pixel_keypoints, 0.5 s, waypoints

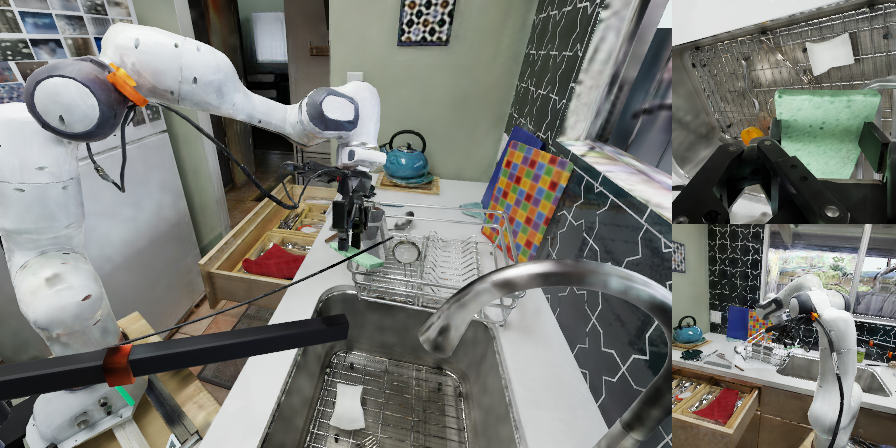R 30 50 685, -7 100 0, 47 3 88, 61. Camera 796, 0 -87 -49

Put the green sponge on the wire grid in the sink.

R540591346555689376552674340
